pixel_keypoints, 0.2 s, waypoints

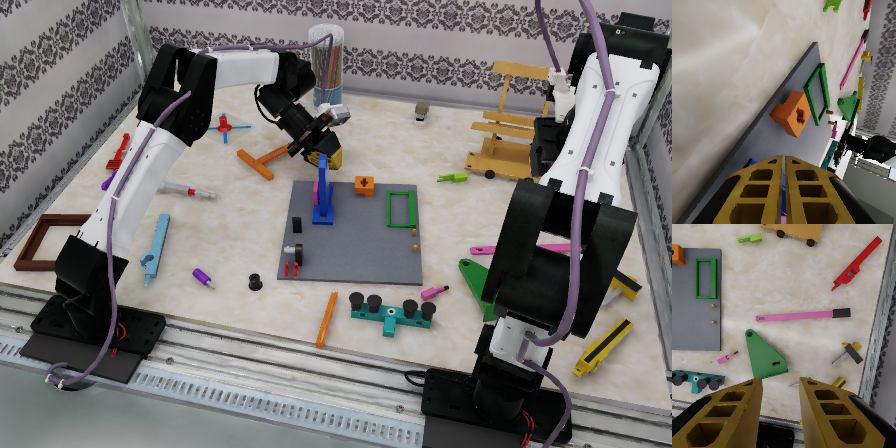R 304 -71 792, 3 36 93, 100 2 -4, 25. L -1 -116 1116, 67 73 12, 47 -30 -83, 0. Camera 755, -1 -71 -70

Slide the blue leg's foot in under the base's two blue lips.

R752356500701423500737423500 L453350514496418517490424516
